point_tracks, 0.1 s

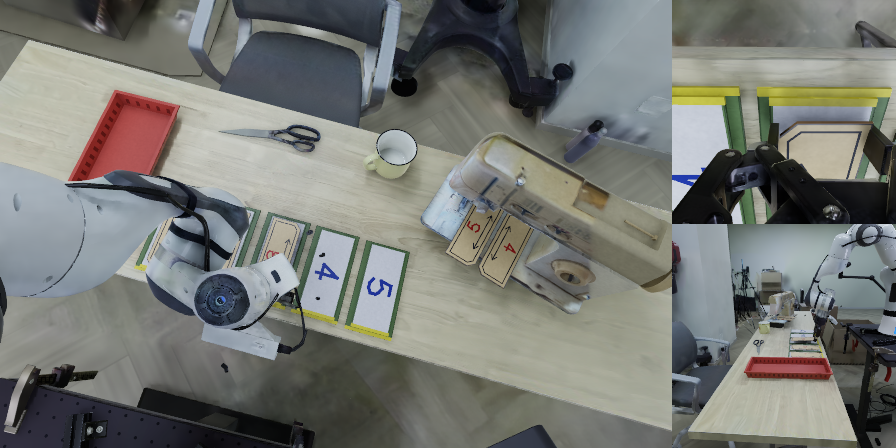R -150 137 881, 0 11 99, -97 -26 3, 68. Camera 910, 6 -33 -94
0: (255.0, 290.7, 0.762)
1: (285.7, 293.4, 0.880)
2: (246.3, 282.6, 0.883)

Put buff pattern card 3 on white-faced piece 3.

0: (255.3, 290.6, 0.767)
1: (276.7, 291.1, 0.886)
2: (255.2, 285.1, 0.887)
